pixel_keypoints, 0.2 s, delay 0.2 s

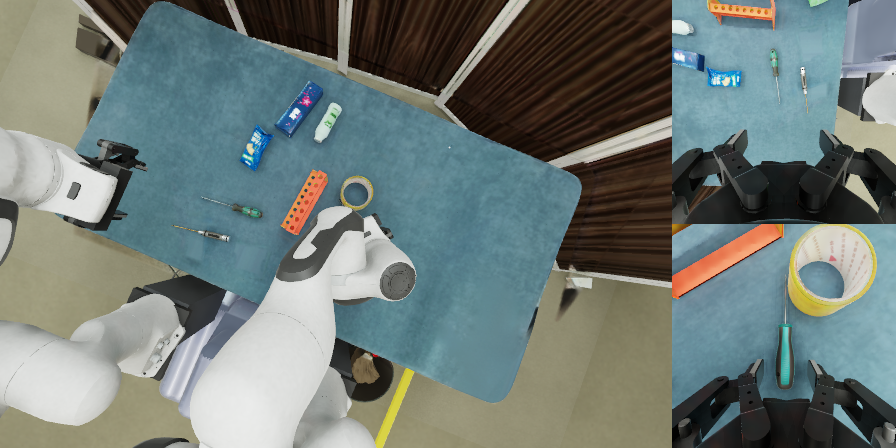R 70 38 855, -11 -19 98, 88 -47 1, 52. L -373 -61 565, 0 1 100, -40 92 -1, 85. Camera 888, 1 -5 -100

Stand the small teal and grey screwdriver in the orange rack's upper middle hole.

R535536513512529510537509512
